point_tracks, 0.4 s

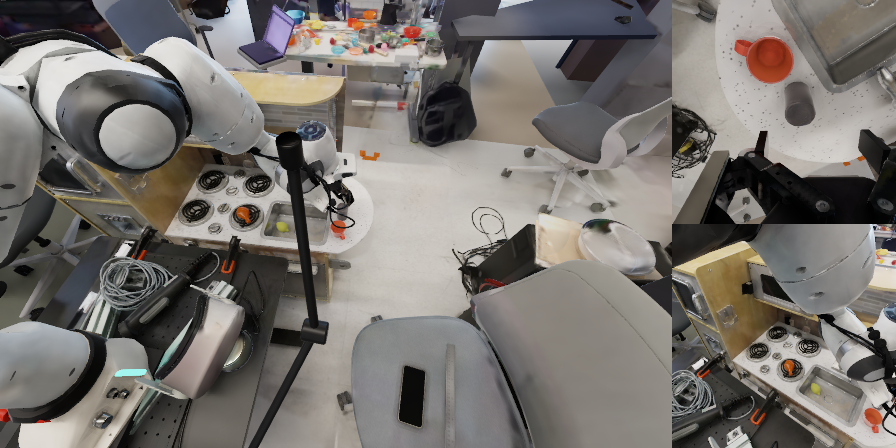R 5 -89 914, 17 38 91, -73 -57 37, 87. Camera 834, 1 -57 -82
0: (330.9, 179.9, 0.805)
1: (348.9, 206.6, 0.894)
2: (326.2, 190.2, 0.934)

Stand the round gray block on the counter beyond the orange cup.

0: (331.4, 180.4, 0.804)
1: (349.7, 207.1, 0.893)
2: (326.7, 190.8, 0.934)
